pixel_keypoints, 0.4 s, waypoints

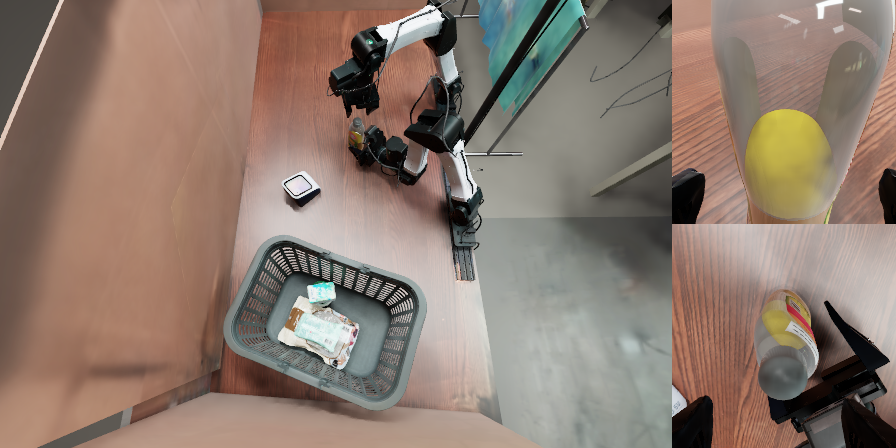R 72 -364 1066, -3 33 94, 98 -17 9, 61. L 87 -303 1196, -71 -54 45, 68 -70 23, 80. Camera 1072, -1 -35 -94

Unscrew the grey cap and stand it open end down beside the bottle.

R525296495511339495533336493 L548401501532365502512393499
